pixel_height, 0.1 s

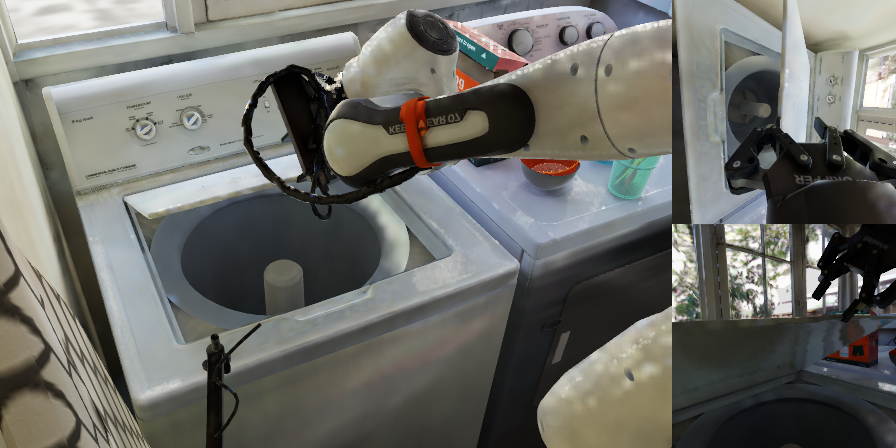R -60 537 843, -49 76 43, -34 -62 71, 64. Camera 774, 0 62 79, 100 0 0

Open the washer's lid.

R286108296502494510499
